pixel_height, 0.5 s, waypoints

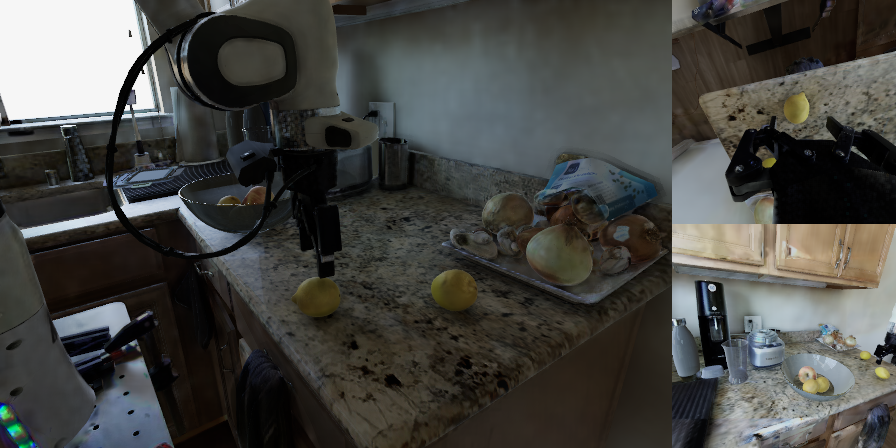R -40 261 513, 0 100 0, -33 0 94, 88. Camera 345, -2 37 93, 100 4 0

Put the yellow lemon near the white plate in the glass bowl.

R320301020500500500496
